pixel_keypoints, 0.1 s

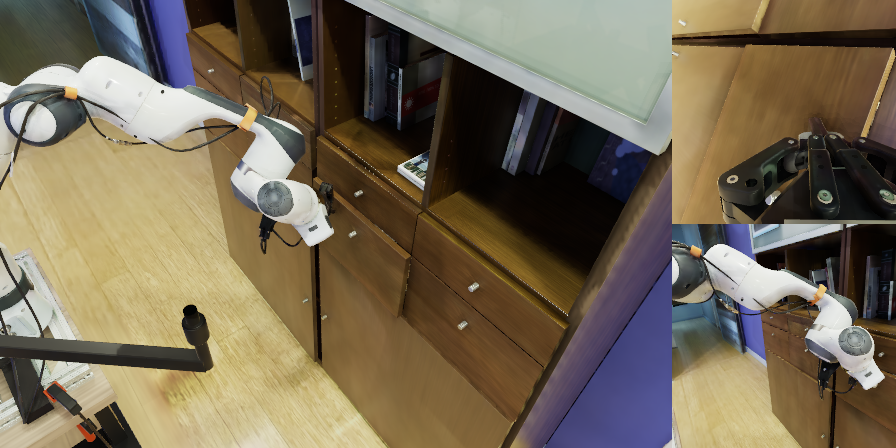R -15 -33 1293, 30 4 95, 28 -96 -4, 0. Camera 1056, 0 -72 -69

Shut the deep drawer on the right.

R485471507498486507501470507
